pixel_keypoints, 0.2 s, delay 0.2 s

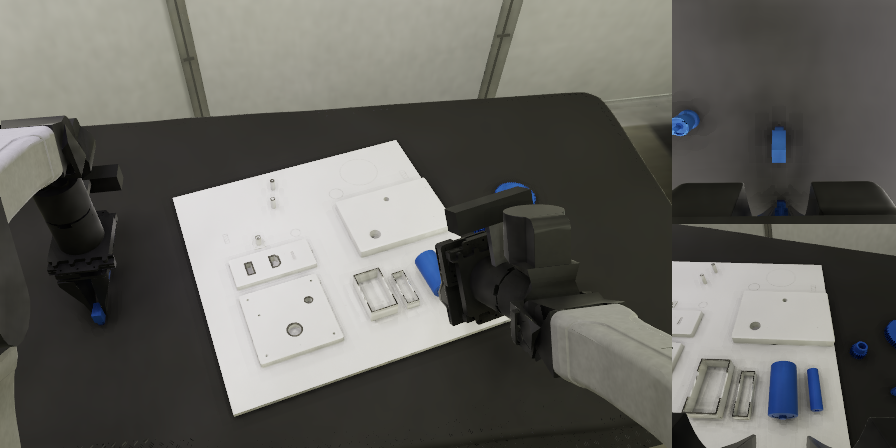R 158 87 795, -30 -18 94, 93 -28 24, 43. L -315 109 828, 1 67 74, 99 -11 8, 9. Camera 711, -1 -66 -75

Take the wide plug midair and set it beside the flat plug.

R671645511599610510640589509 L234537500281620501247626499
